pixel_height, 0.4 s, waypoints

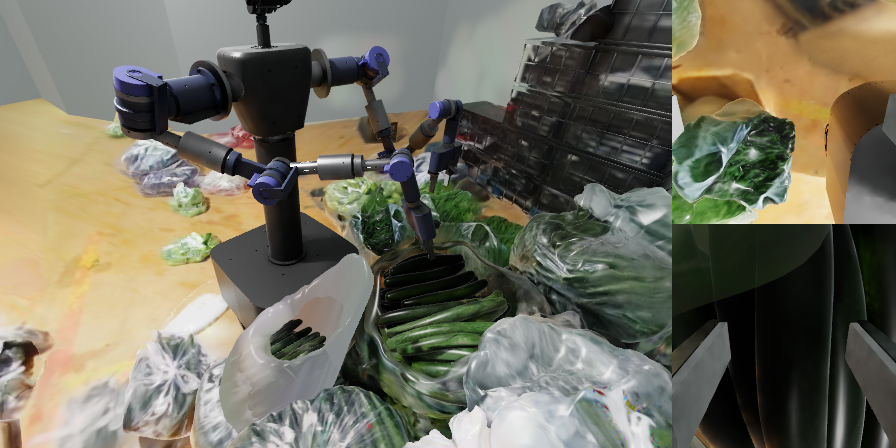R 287 647 793, 34 93 -16, 11 -21 -97, 52. L 421 623 1184, -1 100 -1, -77 -1 -64, 90. Camera 1411, 0 56 83, 100 0 0

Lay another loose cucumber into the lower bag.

R428259737500501500499 L439186788500500500500
